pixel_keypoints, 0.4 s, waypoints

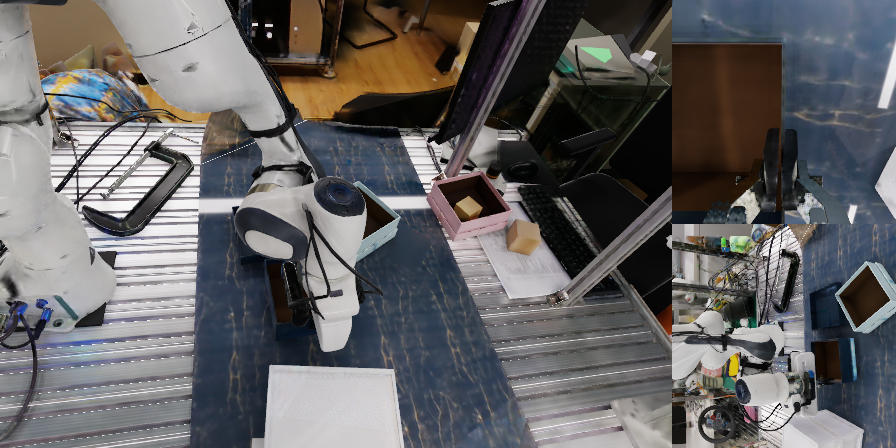R -40 181 778, -14 66 74, 25 75 -61, 2. Camera 773, 15 -65 -74

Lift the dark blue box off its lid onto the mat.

R492601509480634518487669499
